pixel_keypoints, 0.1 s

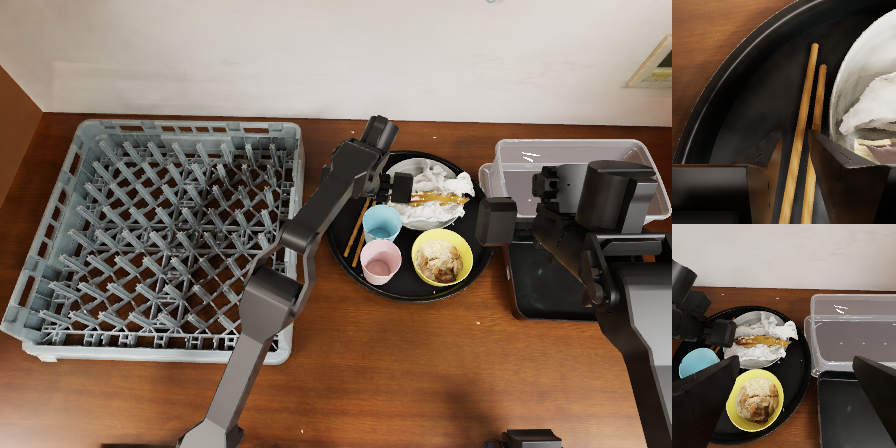R 281 -30 602, -1 -40 92, 100 -1 0, 86. L 73 -73 908, 16 10 98, 98 13 -17, 20. Camera 805, -1 -44 -90

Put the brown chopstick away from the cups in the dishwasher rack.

L527436505543455503523450505
